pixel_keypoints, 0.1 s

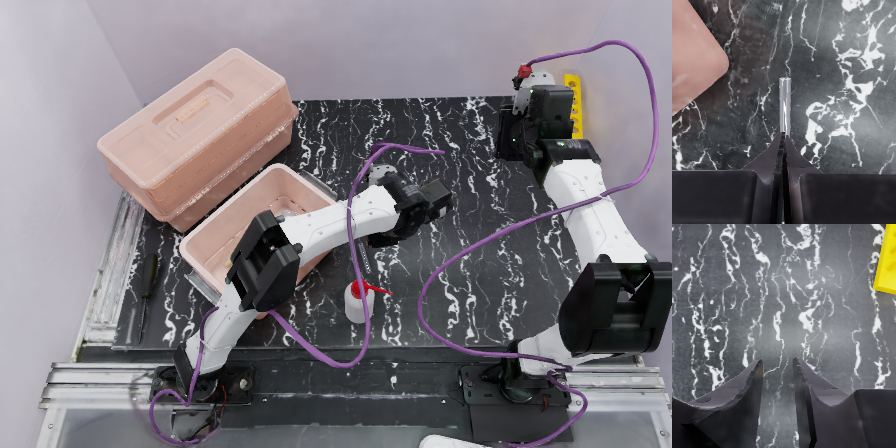R 340 -164 913, 2 -40 92, 100 -1 -2, 23. L 76 28 961, -24 -1 97, 96 -13 24, 0. Camera 941, -3 -50 -86

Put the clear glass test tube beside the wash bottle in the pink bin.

R690403500658379500677378500 L554521484538516486529518486
